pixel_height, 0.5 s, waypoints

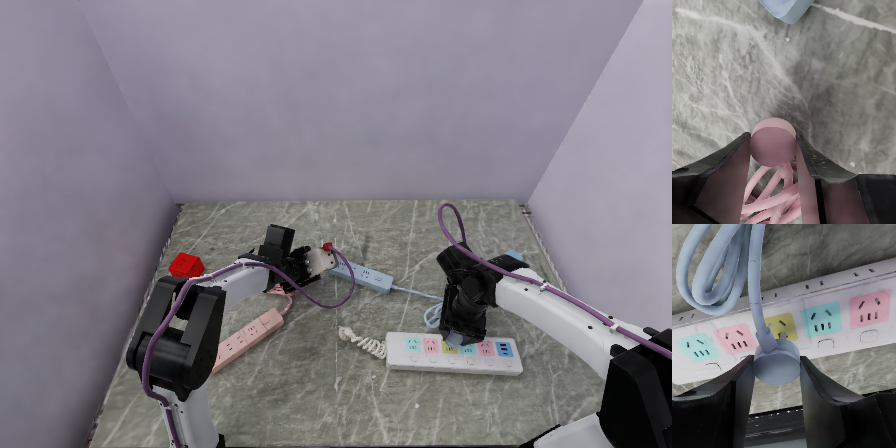R 260 743 323, 7 98 17, 95 -2 -31, 36. L -102 785 510, 41 77 49, 34 37 -86, 36. Camera 823, 0 75 66, 100 0 0

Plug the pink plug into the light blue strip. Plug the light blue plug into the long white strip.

R454337073504501501464 L299275038500500500464
